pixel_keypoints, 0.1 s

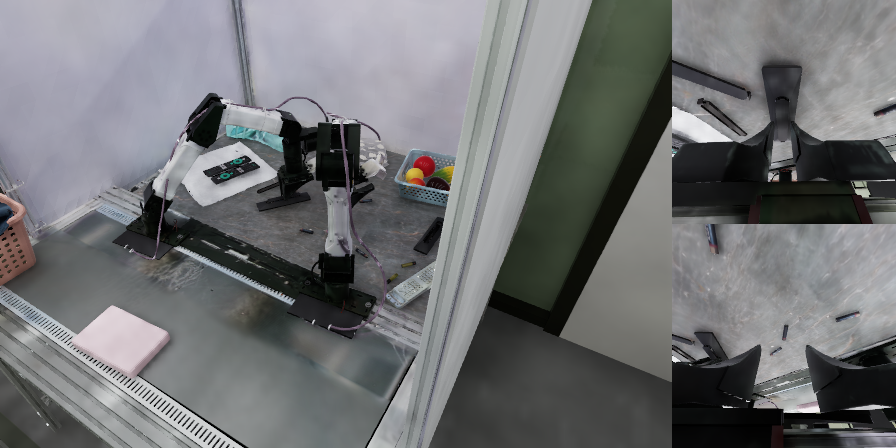R 19 -62 1344, 16 72 68, 38 59 -71, 69. L -164 -101 1489, 4 76 65, 36 59 -72, 28. Camera 902, 0 -77 -64

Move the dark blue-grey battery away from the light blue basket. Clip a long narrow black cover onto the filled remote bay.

R500423500500457503513484498 L446401491453452495450442490
